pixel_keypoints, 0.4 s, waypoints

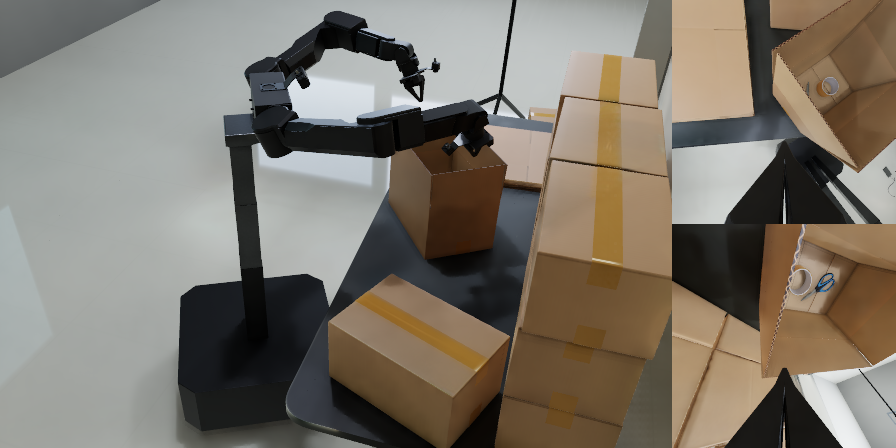R 413 -209 1959, 20 56 80, -49 -65 58, 0. L 292 -436 2292, 37 88 29, -36 42 -83, 0. Base. Camera 1297, 0 -83 -56

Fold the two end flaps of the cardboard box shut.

R639374495643418494638413494 L575279497585331496586328496 B500500499
